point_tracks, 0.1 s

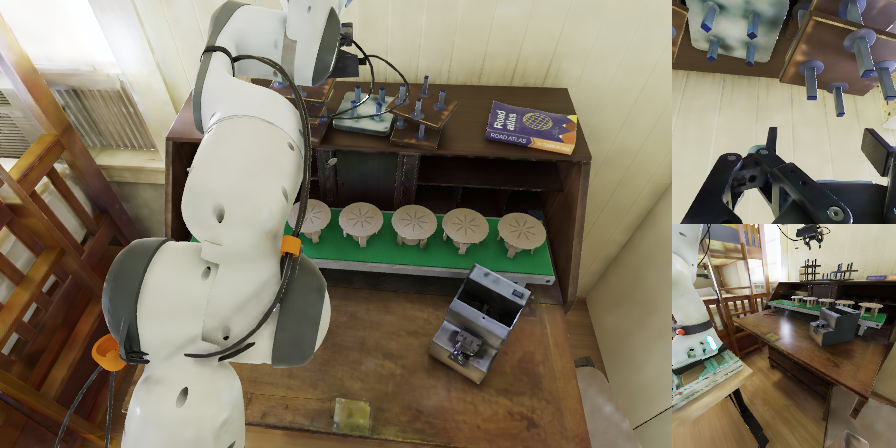R -38 -362 908, 1 -8 100, -100 3 2, 75. Camera 947, -4 -63 -77
0: (313.9, 26.6, 0.789)
1: (340.7, 47.1, 0.908)
2: (294.5, 48.5, 0.909)

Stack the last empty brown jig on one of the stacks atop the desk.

0: (312.7, 37.8, 0.761)
1: (343.6, 58.8, 0.881)
2: (289.8, 61.7, 0.882)
